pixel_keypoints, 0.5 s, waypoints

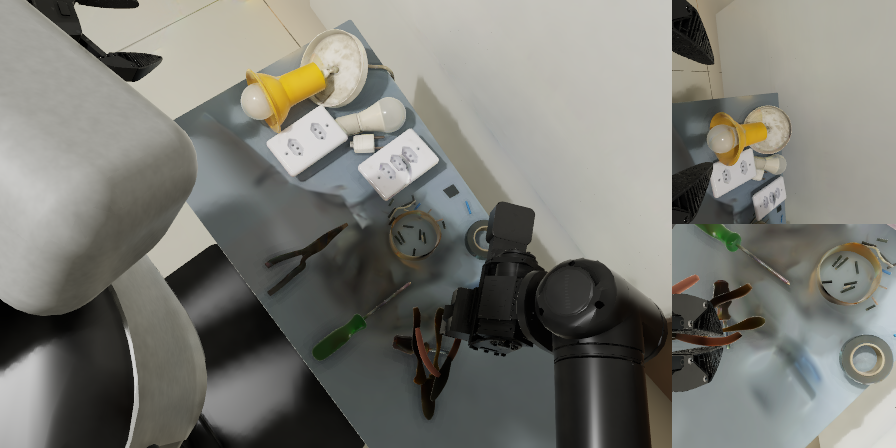R 177 156 878, -1 30 96, 97 24 -6, 9. L -250 -264 846, 73 -14 67, 42 87 -28, 92. Camera 971, 0 -30 -95

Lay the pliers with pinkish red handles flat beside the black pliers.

R572586511552610508564601514
